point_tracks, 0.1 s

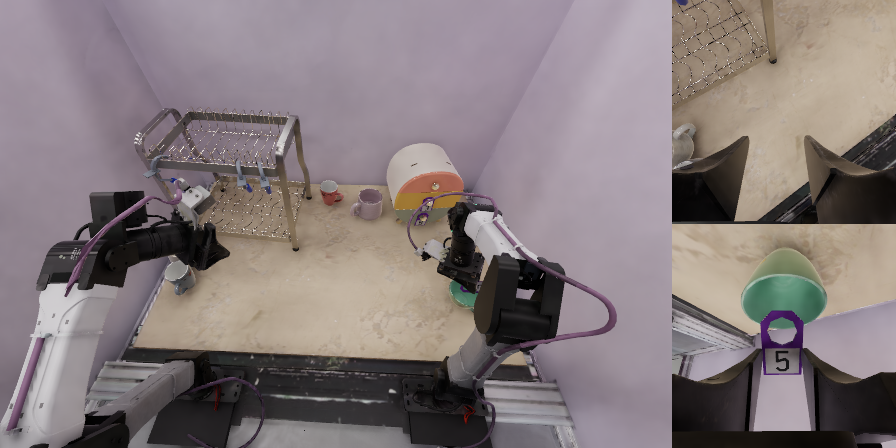R 384 167 743, 22 73 65, 54 -64 54, 39. L -271 48 601, 51 -13 85, 79 47 -40, 55. Camera 801, -1 -63 -78
0: (477.3, 255.4, 0.665)
1: (469.2, 291.4, 0.727)
2: (474.6, 275.4, 0.759)
10: (160.6, 257.3, 0.498)
11: (227.4, 253.3, 0.586)
12: (207.4, 236.8, 0.616)

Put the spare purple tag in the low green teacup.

0: (472.9, 261.0, 0.687)
1: (465.3, 293.6, 0.753)
2: (469.8, 280.9, 0.778)
10: (160.6, 257.3, 0.498)
11: (227.4, 253.3, 0.585)
12: (207.4, 236.8, 0.615)
